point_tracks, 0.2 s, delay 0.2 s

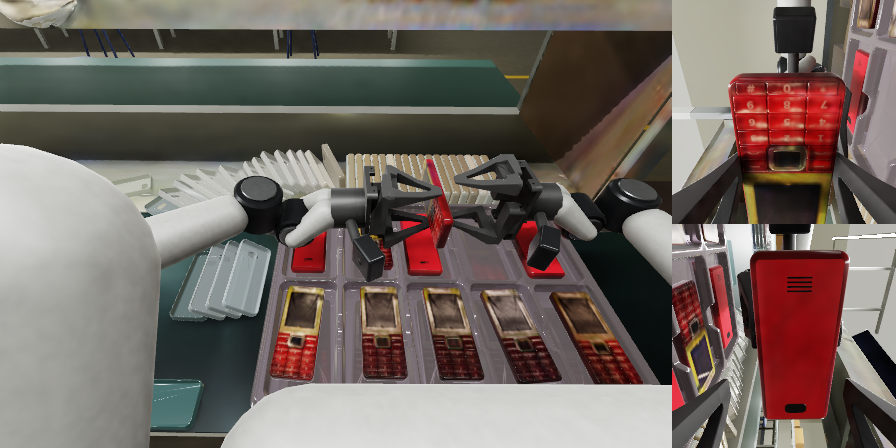R 173 -34 479, -100 -1 1, 0 -70 -72, 72. L 128 -23 459, 100 -1 -1, 1 69 73, 55. Base. Camera 500, 0 -70 -72
0: (539.5, 201.8, 0.478)
1: (448.1, 222.9, 0.512)
2: (464.9, 175.0, 0.446)
10: (342.0, 208.3, 0.460)
11: (423.8, 226.0, 0.486)
12: (434.1, 186.8, 0.432)
base: (0.000, 0.000, 0.000)

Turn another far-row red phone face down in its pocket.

0: (538.8, 202.1, 0.478)
1: (447.4, 223.4, 0.513)
2: (464.3, 175.0, 0.446)
10: (342.5, 213.4, 0.461)
11: (424.8, 229.6, 0.483)
12: (433.9, 196.0, 0.437)
